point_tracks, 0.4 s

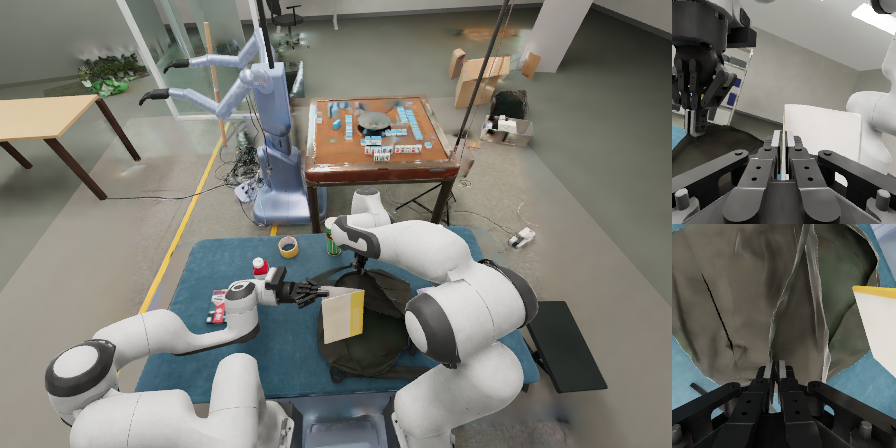R 91 167 1052, -1 81 59, -52 50 -69, 4. L -42 229 955, 98 -4 -18, -14 51 -85, 4. Camera 1134, -3 -64 -76
0: (362.6, 244.2, 0.981)
1: (362.1, 267.2, 1.060)
2: (359.1, 271.1, 1.043)
10: (289.5, 292.3, 0.978)
11: (322.9, 294.9, 0.945)
12: (324.2, 289.8, 0.966)

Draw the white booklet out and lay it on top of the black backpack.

0: (362.6, 244.2, 0.981)
1: (361.8, 267.5, 1.059)
2: (359.3, 270.8, 1.045)
10: (280.1, 281.1, 0.988)
11: (313.1, 282.4, 0.959)
12: (314.3, 278.9, 0.977)
